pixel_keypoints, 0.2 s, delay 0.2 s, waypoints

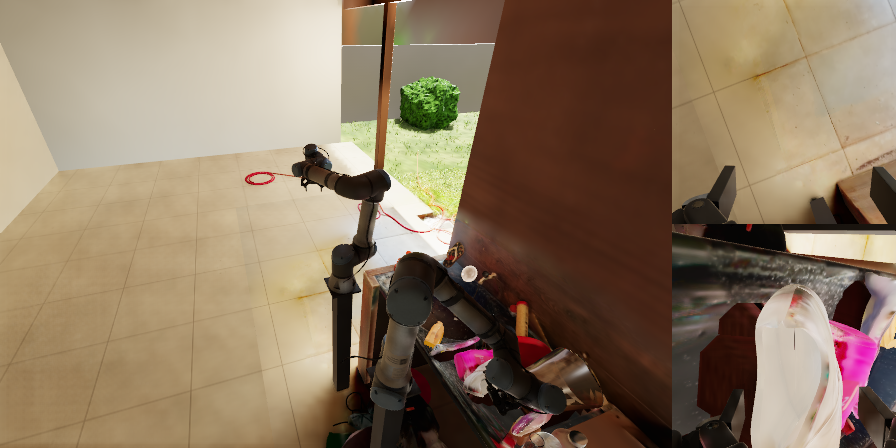R 559 571 1181, -10 31 94, -39 -88 25, 76. L -138 -206 2043, 0 69 72, 100 4 -4, 88. Camera 1208, 0 -86 -51

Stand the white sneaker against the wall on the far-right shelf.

R670746524657757524643714521 L477428500487451500470450500
